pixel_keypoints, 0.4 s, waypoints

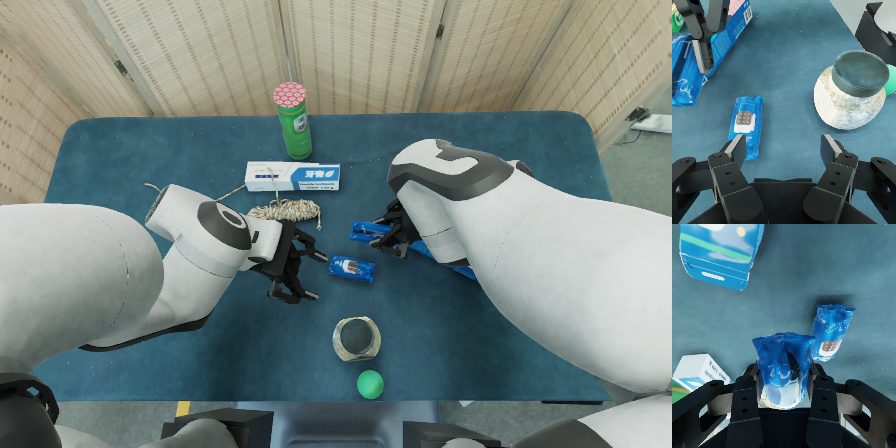R 89 19 800, -54 23 81, -19 91 -38, 35. L -39 105 773, 70 41 59, -22 90 -37, 68. Camera 856, -2 -39 -92

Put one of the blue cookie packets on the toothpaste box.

R532410567500425556497455560 L455523547493586545503531540
